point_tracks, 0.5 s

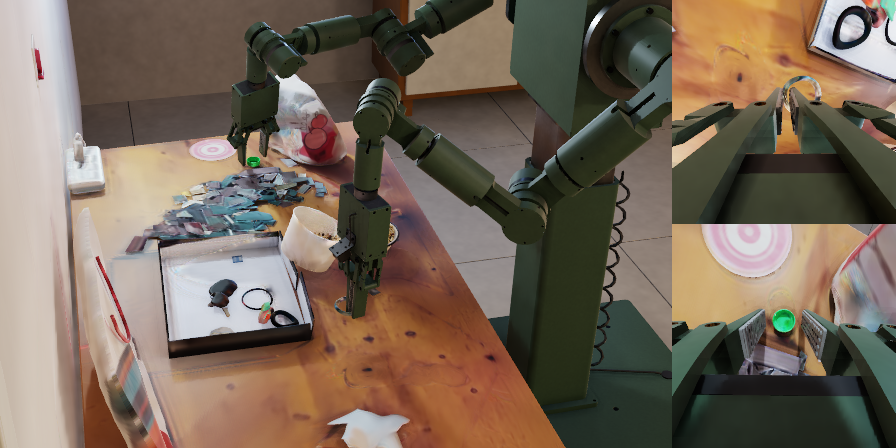R -185 -154 2362, -9 63 77, 83 -38 41, 45. L 33 137 1785, -6 85 52, -49 -48 73, 8. Camera 1106, 0 -86 -51
0: (254.4, 116.0, 2.269)
1: (239.7, 159.6, 2.348)
2: (265.0, 149.1, 2.375)
10: (361.2, 245.7, 1.723)
11: (351.7, 301.7, 1.796)
12: (360.3, 310.7, 1.775)

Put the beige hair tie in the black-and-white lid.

0: (254.5, 117.4, 2.270)
1: (244.7, 158.7, 2.355)
2: (260.6, 152.1, 2.372)
10: (313.3, 217.2, 1.796)
11: (299.6, 271.3, 1.866)
12: (303.6, 278.1, 1.851)
